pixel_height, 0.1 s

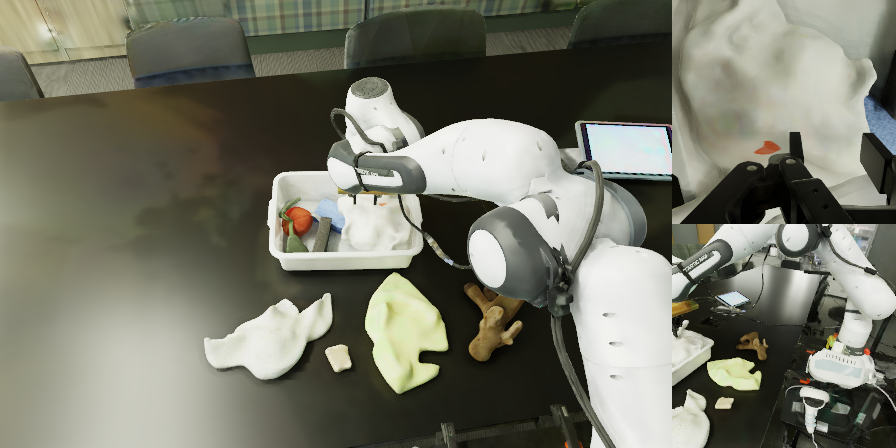R 67 919 787, 2 100 8, -100 2 4, 45. Camera 1073, 0 79 61, 100 0 0

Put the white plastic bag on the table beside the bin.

R363202126503499502501
